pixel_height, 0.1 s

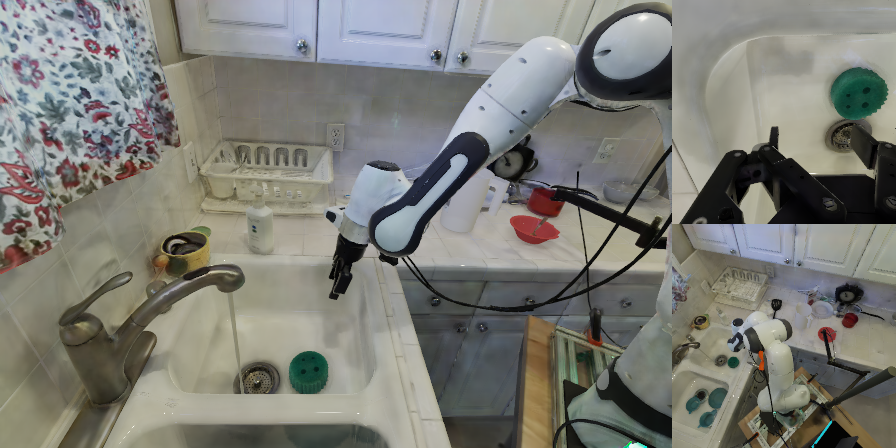R 30 567 633, -25 97 0, 2 0 -100, 70. Camera 569, 3 51 86, 100 -6 0

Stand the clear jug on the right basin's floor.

R362264054498510497500
